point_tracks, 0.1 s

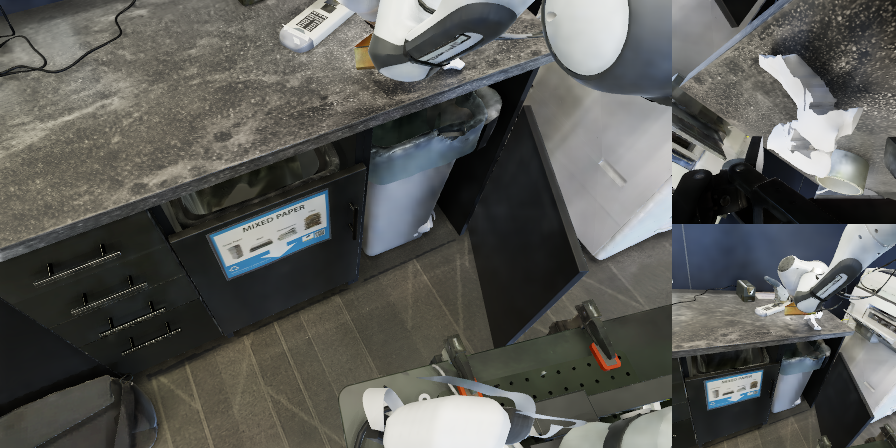R 171 -368 907, 50 -8 86, -87 -10 49, 88. Camera 685, 0 -52 -85
0: (402.2, 10.7, 0.804)
1: (454.3, 27.0, 0.881)
2: (399.5, 32.7, 0.934)

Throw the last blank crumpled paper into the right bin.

0: (398.9, 2.8, 0.805)
1: (450.8, 22.3, 0.883)
2: (396.5, 26.7, 0.935)
